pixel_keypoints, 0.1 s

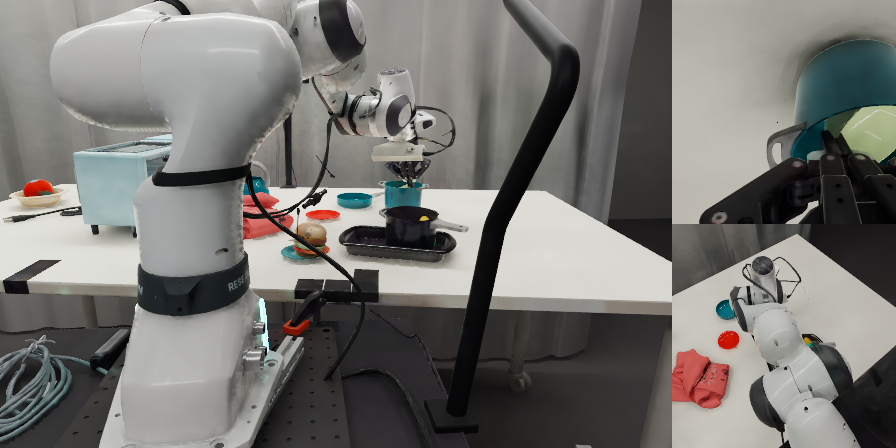R 217 -114 1297, 24 75 62, -90 -7 42, 3. Camera 338, 0 -96 -28

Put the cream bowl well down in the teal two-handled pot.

R569395509578446512574445510
